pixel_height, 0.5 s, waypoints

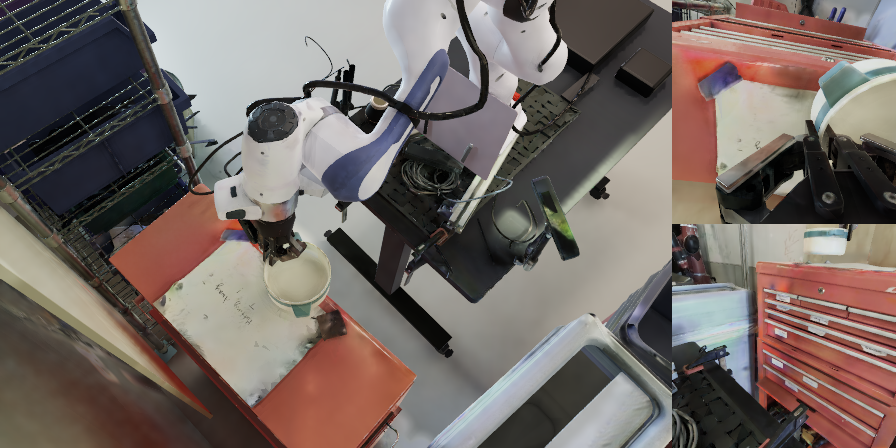R -118 948 406, -11 98 -17, 83 0 -55, 7. Camera 1030, 0 89 45, 100 0 0

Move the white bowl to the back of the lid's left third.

R286336080500500500493
